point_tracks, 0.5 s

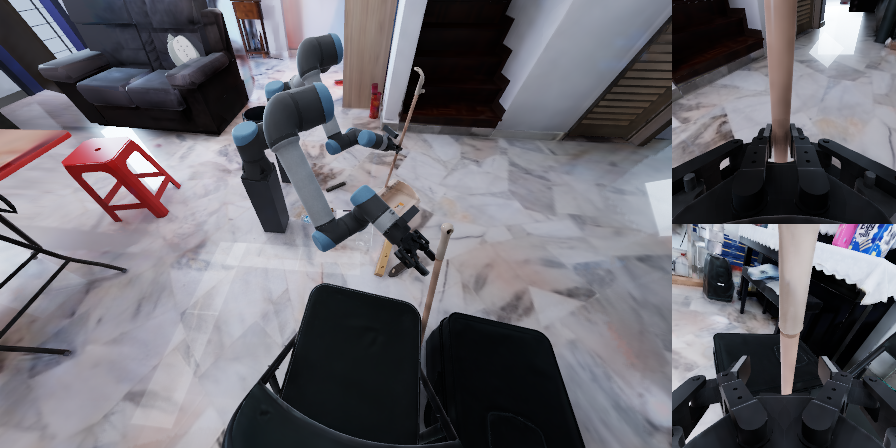R 270 117 614, 67 72 -17, -61 40 -69, 73. L 354 -432 1202, 74 -8 66, 50 72 -48, 17. Camera 1162, 0 -61 -79
0: (399.2, 234.1, 0.635)
1: (433.6, 256.3, 0.646)
2: (423.8, 273.2, 0.583)
10: (385.9, 144.3, 1.123)
11: (400.5, 149.6, 1.193)
12: (396.3, 146.1, 1.211)

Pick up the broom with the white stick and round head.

0: (405.0, 242.6, 0.623)
1: (439.6, 264.1, 0.639)
2: (431.8, 282.8, 0.573)
10: (385.9, 144.3, 1.123)
11: (399.5, 148.8, 1.197)
12: (397.2, 146.9, 1.207)
